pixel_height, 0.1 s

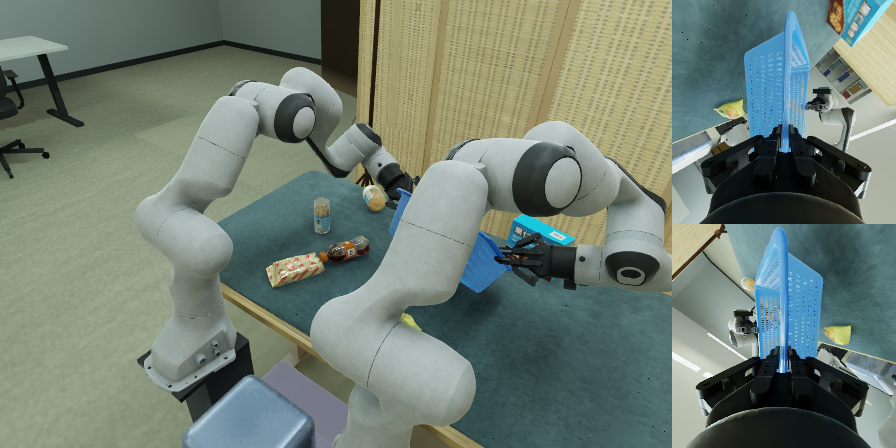R 414 651 810, -83 26 50, -24 64 -73, 12. L 233 644 1012, 46 25 -85, 74 -64 21, 11. Camera 856, 0 57 82, 100 -1 0

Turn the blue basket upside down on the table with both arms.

R515250226485506528488 L421207227473485516489
